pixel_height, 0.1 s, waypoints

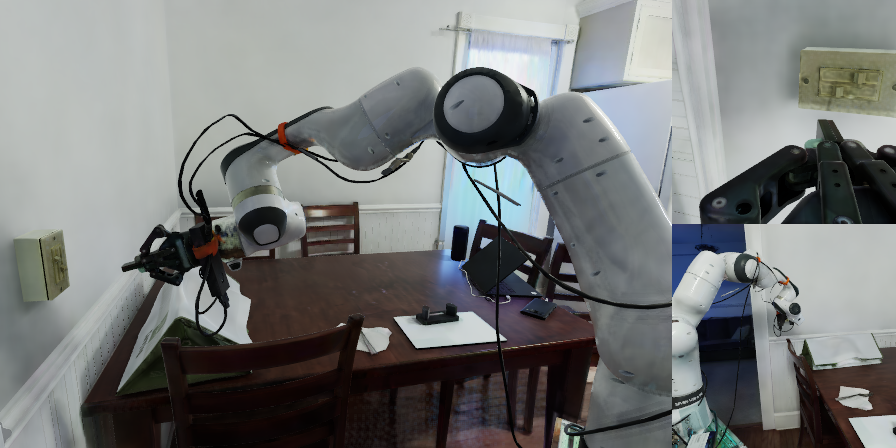R -392 249 692, -94 26 -21, -25 -97 -6, 0. Camera 598, 1 22 98, 100 -2 0

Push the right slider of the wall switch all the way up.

R096275339500499499500
